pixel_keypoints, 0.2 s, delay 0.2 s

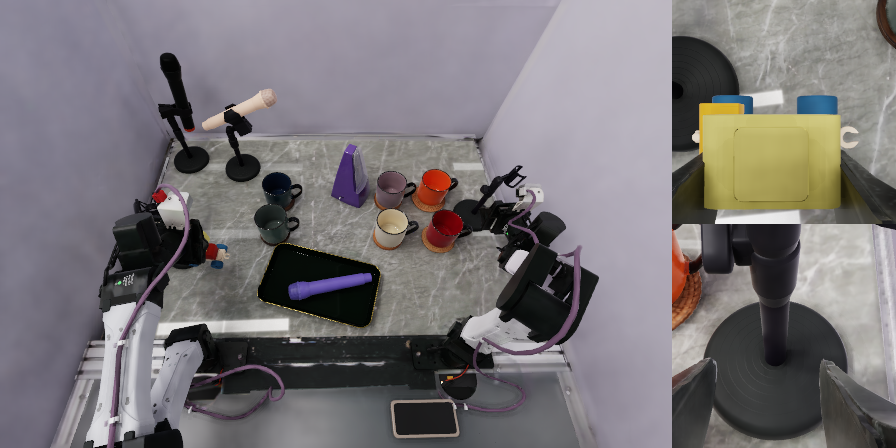R 443 -42 896, -7 -72 69, 100 -4 6, 52. L -336 39 747, 5 -39 92, 100 10 -1, 52. Camera 858, 2 -51 -86

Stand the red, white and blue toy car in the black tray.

R675526500644479500667477500 L343560477383525481359521483
